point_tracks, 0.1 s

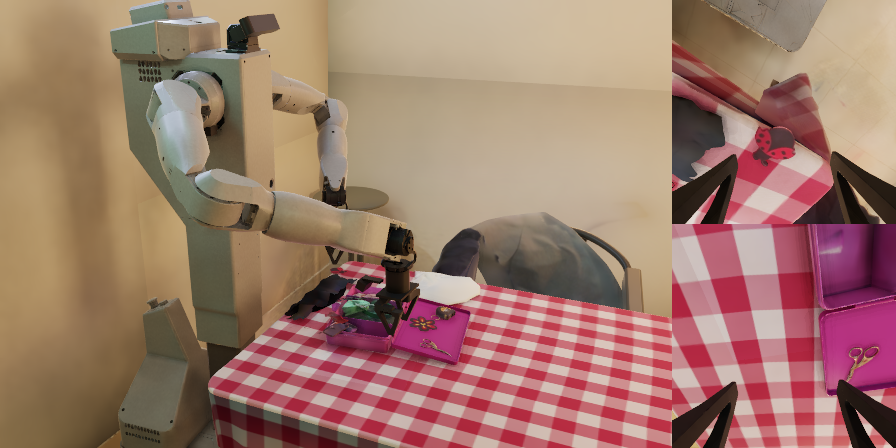R 149 239 1595, 3 95 31, 50 -28 82, 81. L -11 106 2171, -3 93 35, -15 -35 92, 77. Camera 893, 0 -94 -34
0: (397.7, 277.0, 1.558)
1: (388.6, 331.6, 1.554)
2: (406.5, 314.8, 1.636)
10: (333.6, 222.1, 2.129)
11: (330.5, 250.5, 2.216)
12: (334.8, 262.2, 2.126)

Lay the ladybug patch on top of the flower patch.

0: (386.4, 281.7, 1.531)
1: (375.7, 338.0, 1.522)
2: (396.5, 319.6, 1.612)
10: (334.0, 222.1, 2.126)
11: (331.5, 250.8, 2.212)
12: (335.8, 262.2, 2.122)
